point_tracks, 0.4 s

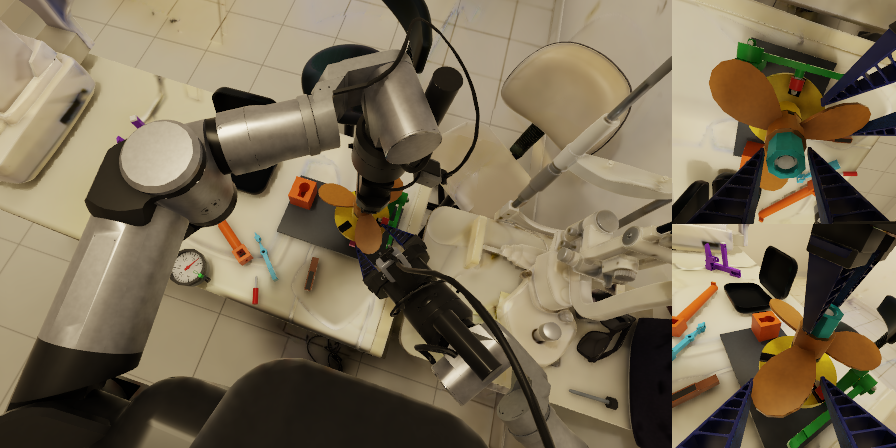R 72 29 680, -52 -62 58, 75 -66 -2, 67. L 57 -49 666, -1 34 94, -6 94 -34, 46. Camera 786, 0 -33 -94
0: (411.1, 281.9, 0.610)
1: (355.5, 252.8, 0.681)
2: (388.4, 224.3, 0.679)
10: (371.8, 169.2, 0.553)
11: (364.6, 214.8, 0.655)
12: (365.5, 184.1, 0.677)

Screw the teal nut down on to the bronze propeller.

0: (425.0, 297.2, 0.589)
1: (366.3, 265.4, 0.660)
2: (400.3, 236.0, 0.657)
10: (373.0, 159.6, 0.525)
11: (365.4, 208.7, 0.627)
12: (366.3, 177.0, 0.649)
